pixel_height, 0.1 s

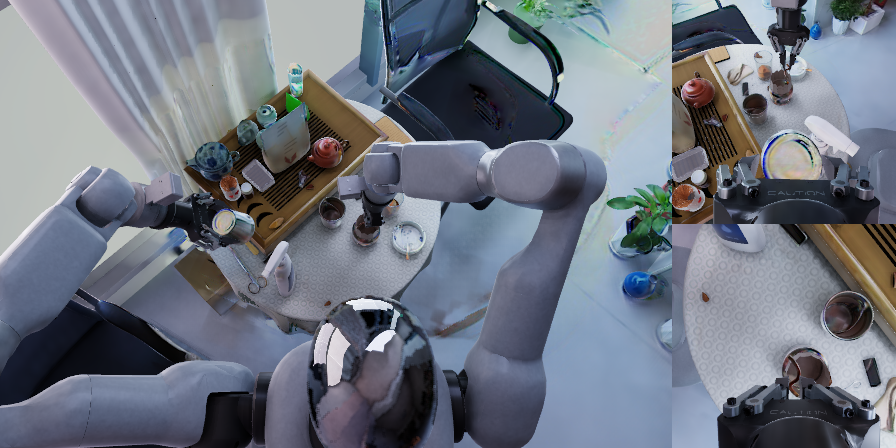R 97 1165 438, -6 100 -1, -11 0 99, 12. L -194 979 361, 56 82 15, 25 0 -97, 70. Camera 1311, 2 94 35, 100 -2 0

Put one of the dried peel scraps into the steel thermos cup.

R369221145500500500488 L233226332500500500480
